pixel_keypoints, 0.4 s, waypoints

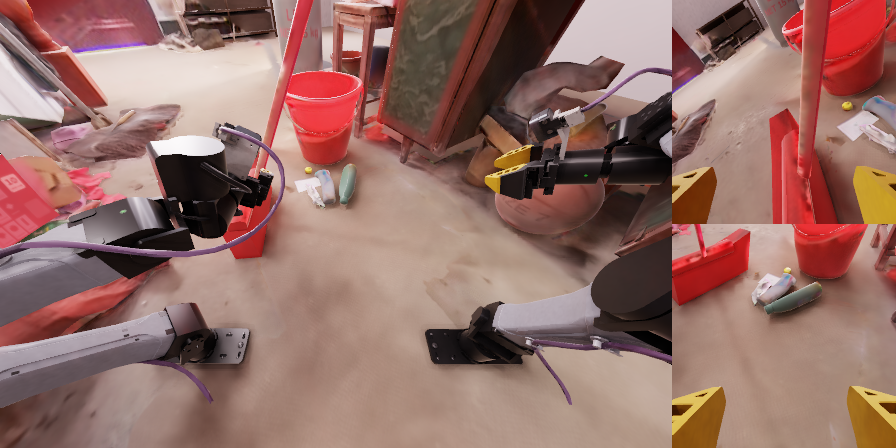R 332 -111 420, -68 -14 72, 64 -58 50, 70. L -196 -122 417, -10 -65 76, 88 30 37, 79. Camera 549, 1 -63 -78

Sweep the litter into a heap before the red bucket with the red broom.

done
